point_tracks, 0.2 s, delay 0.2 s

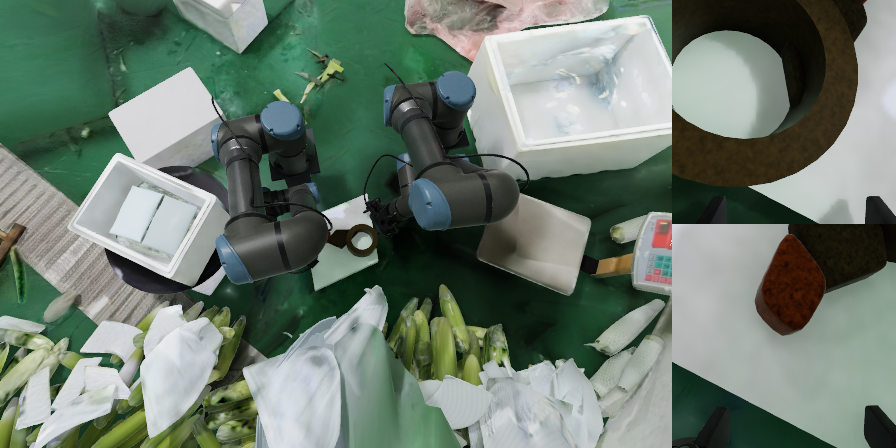R -95 111 1449, 44 28 85, 61 61 -51, 87. L 132 -7 1479, -44 22 87, -56 -83 -7, 87. Camera 1453, -2 -28 -96
0: (292.0, 246.9, 1.346)
1: (301.3, 245.3, 1.476)
2: (318.2, 264.5, 1.421)
10: (389.8, 214.2, 1.374)
11: (363.8, 210.0, 1.476)
12: (379.8, 234.1, 1.483)

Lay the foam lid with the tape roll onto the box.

0: (295.5, 246.5, 1.354)
1: (304.4, 244.8, 1.484)
2: (321.4, 264.0, 1.430)
10: (386.0, 215.0, 1.381)
11: (360.4, 210.8, 1.482)
12: (376.3, 234.8, 1.489)
